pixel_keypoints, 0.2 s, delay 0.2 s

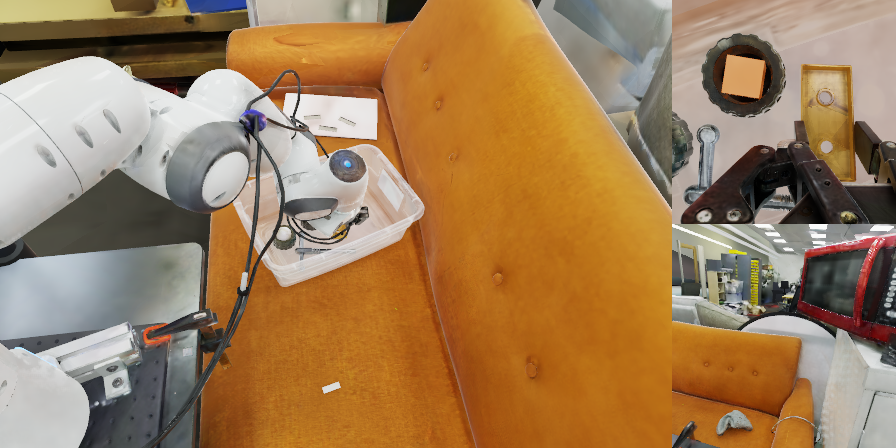R 4 6 1180, -5 33 94, 99 -9 8, 39. Camera 984, 0 -61 -79

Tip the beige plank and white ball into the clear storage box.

R504479500498505501506504498
